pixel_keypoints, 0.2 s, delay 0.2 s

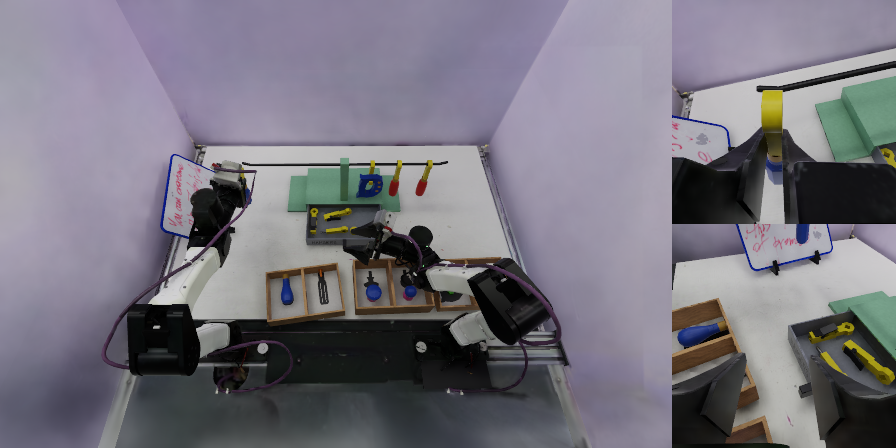R 42 45 896, -94 -27 19, 33 -80 50, 55. L -267 -125 901, 17 -81 56, 98 22 2, 12. Camera 950, -1 -52 -86

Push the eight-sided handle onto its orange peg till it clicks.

R556542500511538502519509498 L406501488434458489428453494
